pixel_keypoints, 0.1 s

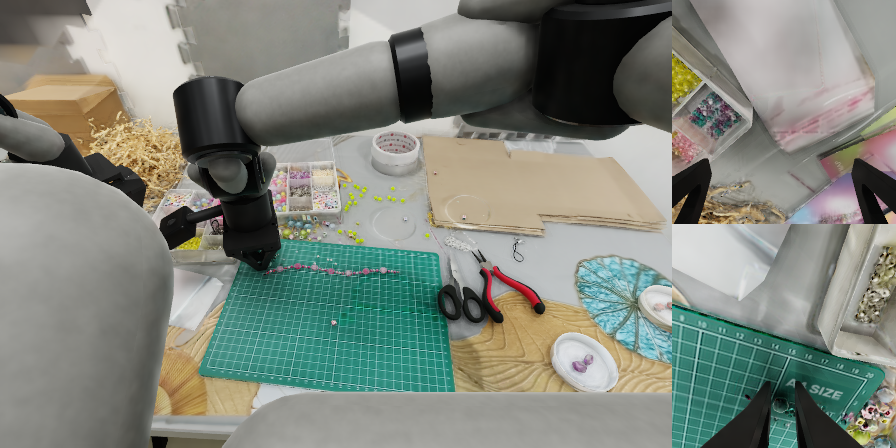R -111 54 489, 0 70 71, -23 -70 68, 15. L -313 13 445, -1 70 71, -65 53 -54, 89. Base. Camera 404, 1 -70 -72

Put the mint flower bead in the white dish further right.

R412463502429566505427542499 L215402501 B500500500
